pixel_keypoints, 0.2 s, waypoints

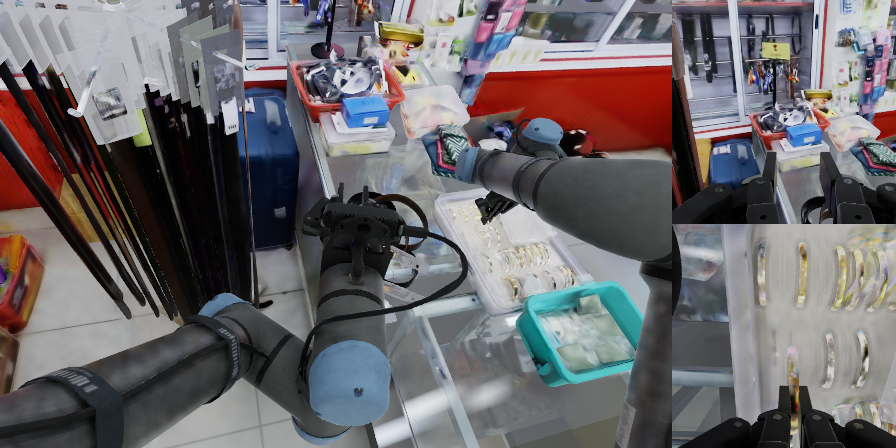R 415 -13 1119, -12 61 79, 96 -13 25, 7. L 25 -45 605, 4 -66 75, 99 12 5, 31. Camera 972, 12 -61 -79

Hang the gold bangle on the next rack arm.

R669449500646494501652492499 L517544503536460502500454502
